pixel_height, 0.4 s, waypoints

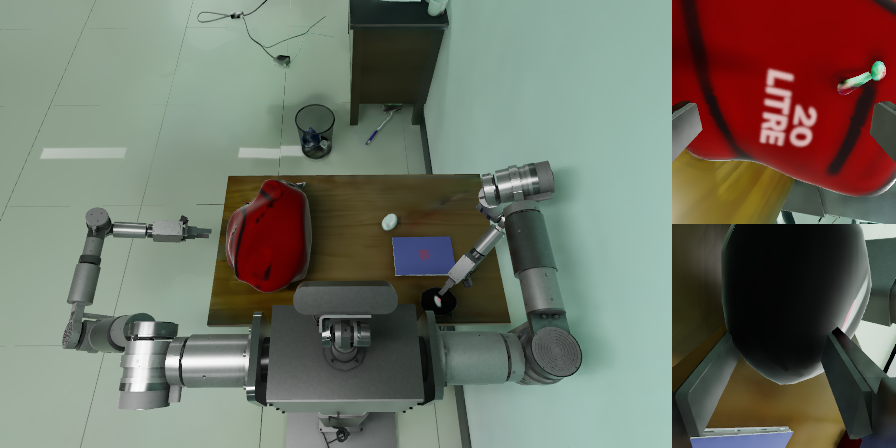R 352 1291 453, -51 72 -48, -52 -70 -49, 38. L -427 1187 609, 92 36 13, 38 -88 -27, 80. Camera 1344, 0 88 48, 100 0 0

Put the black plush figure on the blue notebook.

R446288069501500500485 L206234156
